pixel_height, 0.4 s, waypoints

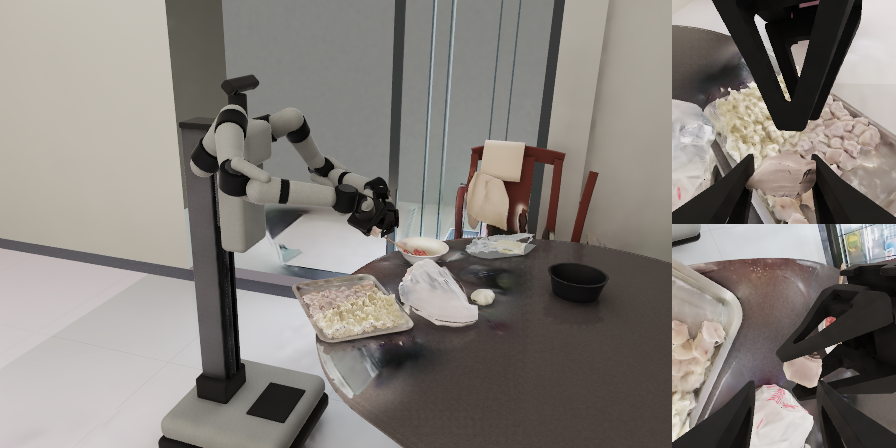R 100 618 1655, 19 77 61, 55 -60 58, 39. L 121 644 1682, -30 30 -91, -95 -1 31, 36. Camera 820, 0 34 94, 100 0 0

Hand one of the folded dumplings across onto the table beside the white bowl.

R365228208497498499502 L376233176500500500498
